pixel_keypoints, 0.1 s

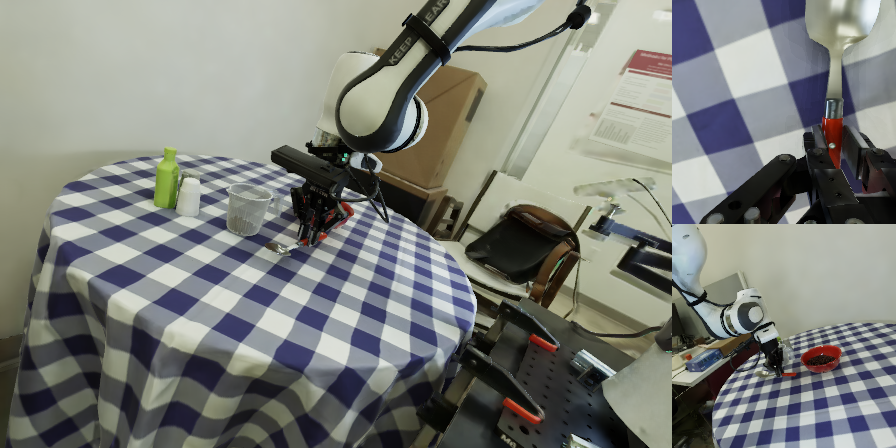R -57 28 665, -31 88 37, -80 -45 40, 15. Camera 314, 30 -88 -36

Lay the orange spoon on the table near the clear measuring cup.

R485447512473531513465525504
